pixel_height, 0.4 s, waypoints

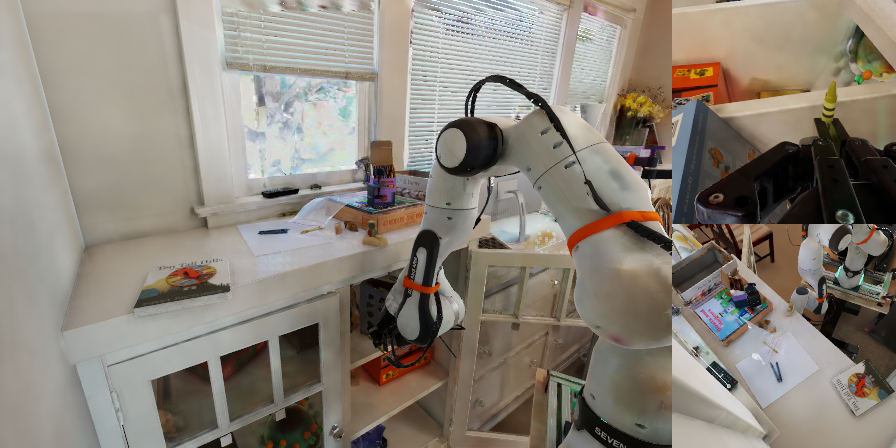R 112 636 842, -30 90 31, -88 -13 -46, 7. Camera 697, -1 29 96, 100 2 0

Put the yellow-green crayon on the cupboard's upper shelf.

R351334056510503519494
